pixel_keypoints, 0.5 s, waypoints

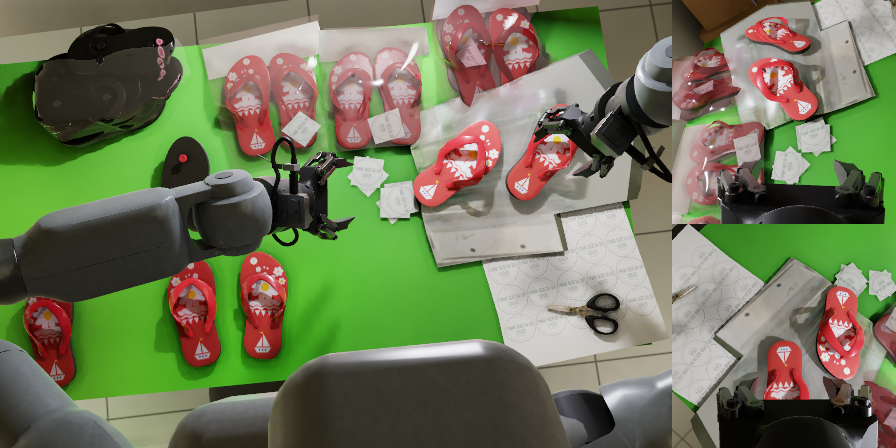R 326 -101 1219, -19 21 96, -77 -64 -1, 76. L 21 -49 1239, 55 -14 83, 2 99 15, 81. Camera 1339, 0 -16 -99

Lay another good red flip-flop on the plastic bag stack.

R758361500744431500693366500 L409503489427544504460457500
